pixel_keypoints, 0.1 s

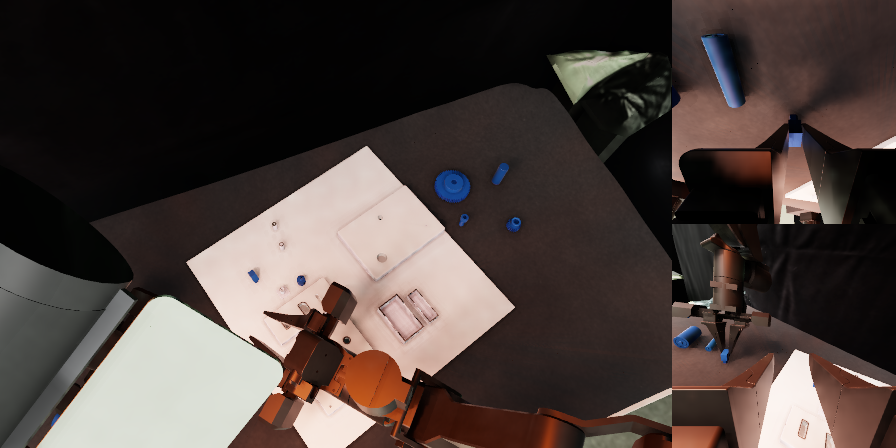R -93 138 645, -85 -38 37, 48 -85 22, 32. L -279 215 727, 33 53 79, 43 -82 37, 9. Camera 778, -1 -42 -91

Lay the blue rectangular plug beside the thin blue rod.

R507723500420681501438632499 L255677502323695506305740496
